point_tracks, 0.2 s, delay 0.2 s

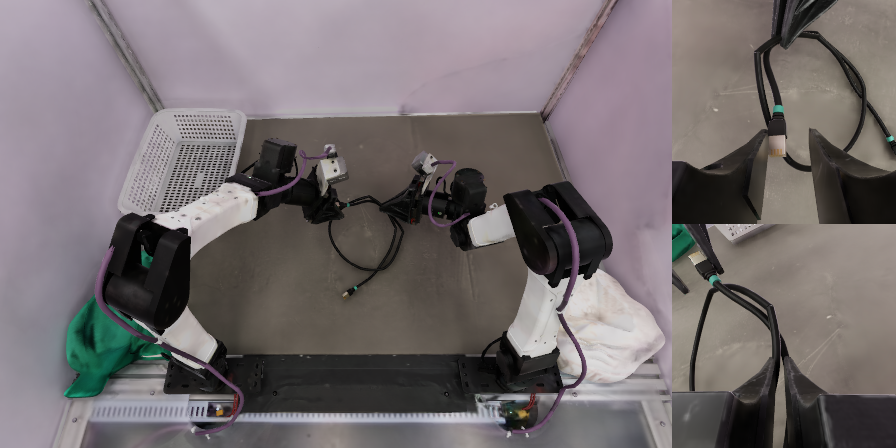R 118 -44 895, -92 -23 31, 38 -63 68, 6. L 5 -37 848, 86 8 50, 22 83 -51, 31. Camera 855, -3 -49 -87
0: (435.9, 216.7, 0.858)
1: (383.7, 208.8, 0.887)
2: (386.9, 202.3, 0.904)
10: (289.3, 201.6, 0.788)
11: (340.8, 216.8, 0.835)
12: (335.8, 198.7, 0.861)

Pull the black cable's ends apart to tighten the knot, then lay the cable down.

0: (436.0, 217.1, 0.858)
1: (384.2, 208.3, 0.889)
2: (386.7, 203.3, 0.903)
10: (296.3, 200.0, 0.795)
11: (347.7, 213.4, 0.841)
12: (341.9, 194.9, 0.867)
